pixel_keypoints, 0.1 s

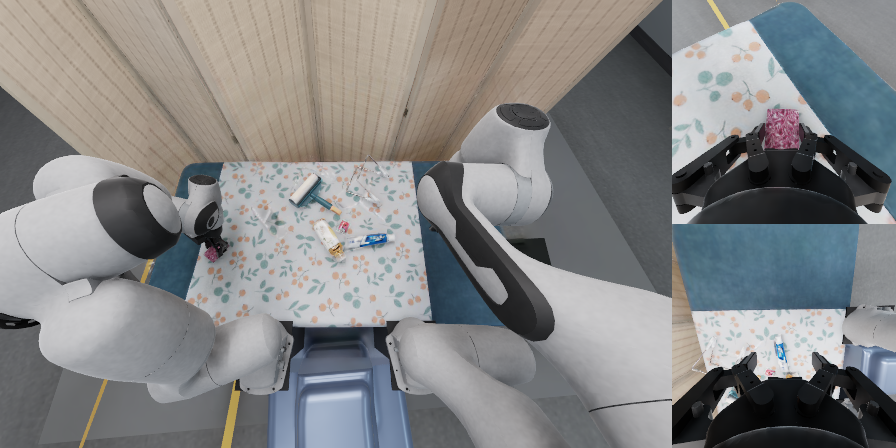R 263 -30 621, 0 38 93, -3 93 -38, 85. L -474 98 877, -26 70 67, -82 -52 22, 54. Camera 868, -1 -38 -92

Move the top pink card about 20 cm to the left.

L376505497371528498387546495
